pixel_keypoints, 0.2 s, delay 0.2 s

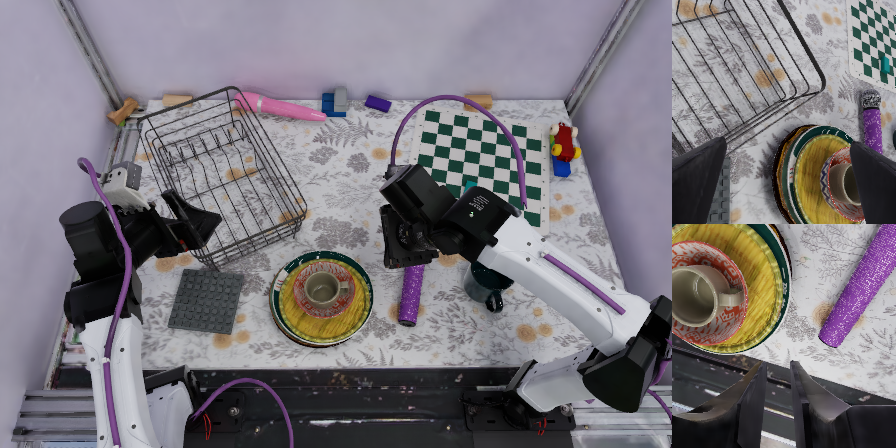R 97 58 850, -29 9 95, 95 -11 30, 19. L -240 -7 840, 38 -57 73, 83 -12 -54, 85. Camera 979, 1 -50 -87

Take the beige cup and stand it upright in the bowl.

R587546503544552502566547504 L313560500382488498338501502
